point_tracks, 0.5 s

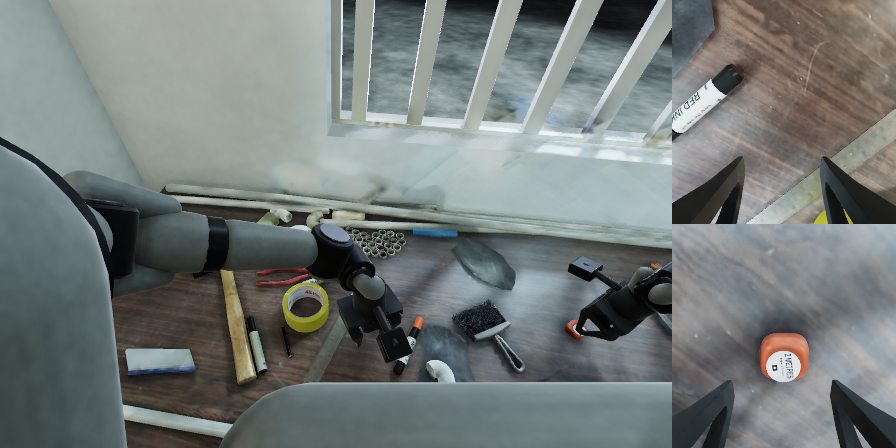R 524 203 681, -9 58 81, 86 -37 36, 60. L 63 213 628, 6 82 57, -93 25 -26, 48. Base. Camera 686, 0 -70 -72
0: (639.3, 299.5, 0.584)
1: (579.4, 332.2, 0.667)
2: (602.3, 313.7, 0.696)
10: (369.4, 292.3, 0.559)
11: (352.9, 342.6, 0.619)
12: (385.6, 330.6, 0.636)
base: (0.000, 0.000, 0.000)

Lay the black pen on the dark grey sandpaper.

0: (646.1, 296.4, 0.573)
1: (584.0, 330.2, 0.656)
2: (607.5, 311.2, 0.685)
10: (327.6, 287.1, 0.558)
11: (313.1, 333.4, 0.627)
12: (347.5, 322.3, 0.643)
